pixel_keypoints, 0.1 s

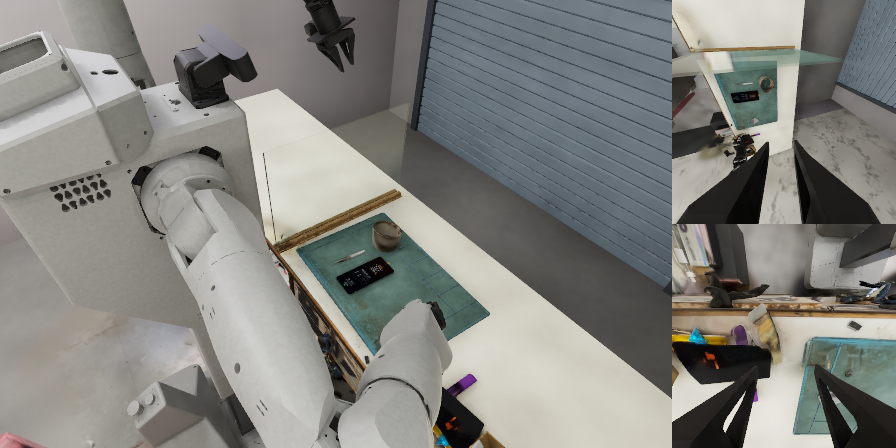R 169 340 951, 0 72 69, -57 -57 59, 67. L 24 -389 1019, 41 67 61, 78 -61 15, 29. Camera 1214, 0 -73 -68

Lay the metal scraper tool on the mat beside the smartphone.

R579703472589766475556723473 L489190500518252500501271499
